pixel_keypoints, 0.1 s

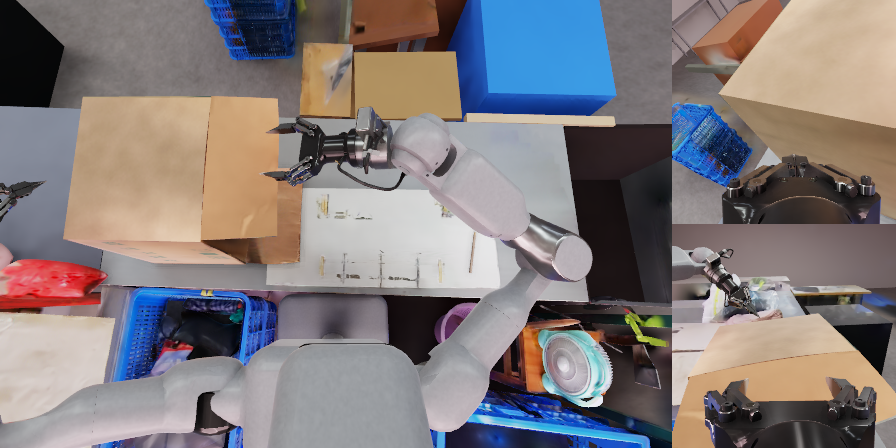R -136 -139 682, -94 -2 33, 10 -97 24, 86. L -633 -89 753, 52 -47 72, 47 85 22, 0. Camera 1081, -1 -24 -97

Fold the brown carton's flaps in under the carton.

R474396514414441513423362514 L163471558230443550224431550
